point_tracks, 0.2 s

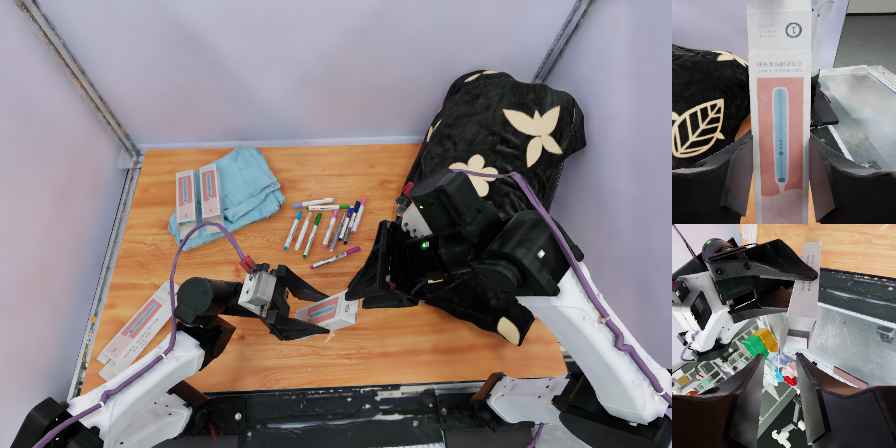R 37 105 550, -71 28 65, 69 45 56, 28. L -18 155 636, 98 6 -18, -14 85 -51, 48. Camera 902, 1 -49 -87
0: (432.3, 280.6, 0.472)
1: (350.3, 289.3, 0.537)
2: (371.8, 300.5, 0.564)
10: (259.1, 307.5, 0.657)
11: (322.2, 334.4, 0.619)
12: (328.5, 295.8, 0.653)

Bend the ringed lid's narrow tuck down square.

0: (431.4, 279.3, 0.473)
1: (349.6, 288.2, 0.537)
2: (370.9, 299.4, 0.564)
10: (259.1, 307.5, 0.657)
11: (322.7, 331.2, 0.621)
12: (328.0, 298.7, 0.650)
